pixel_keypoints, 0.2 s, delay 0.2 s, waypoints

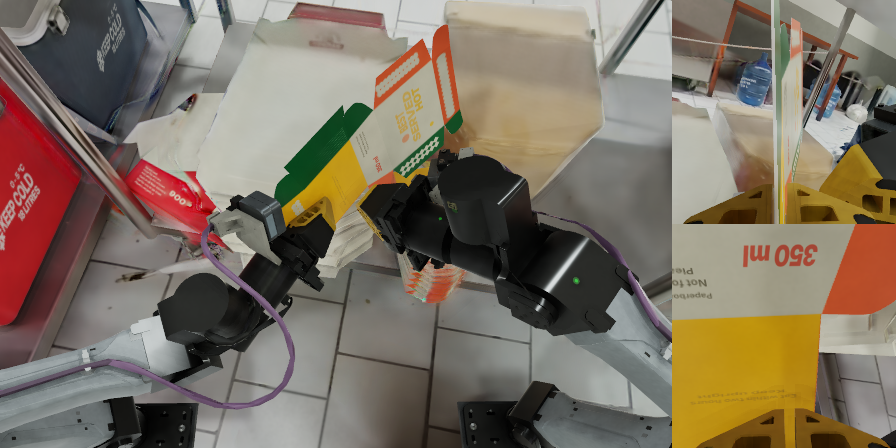R 38 -23 584, -68 -29 67, 39 62 67, 0. L -20 -23 571, 56 -80 22, 73 34 -59, 2. Camera 875, 0 -43 -90

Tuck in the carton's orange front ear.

R605491466512402393512418404 L427595510489477513479470508
